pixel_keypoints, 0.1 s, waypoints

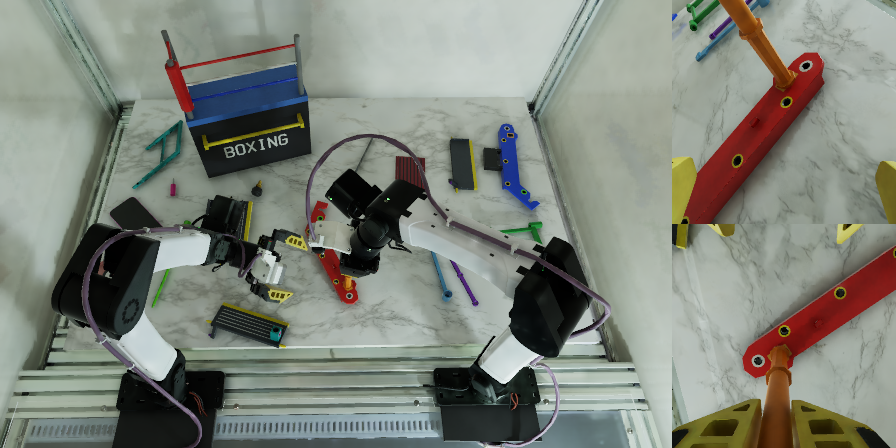R 26 75 889, -28 44 86, 13 -87 48, 14. L -86 97 957, 89 31 35, -31 95 -5, 91. Camera 946, 1 -50 -87

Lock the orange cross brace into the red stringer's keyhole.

R532512509515567503511554495 L405544500451609500469528500
